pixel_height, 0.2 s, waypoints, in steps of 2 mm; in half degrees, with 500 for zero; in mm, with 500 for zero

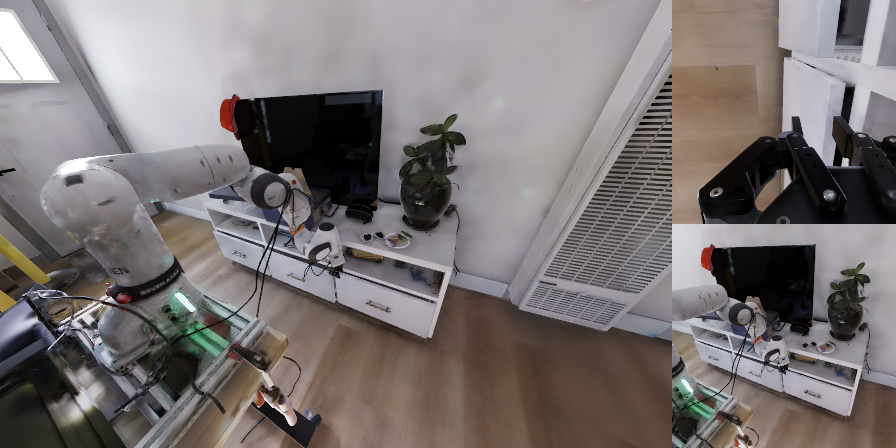R -41 832 813, 11 98 15, 44 -18 88, 34. Camera 1121, -4 54 84, 100 7 0

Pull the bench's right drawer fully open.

R341274138499502499501
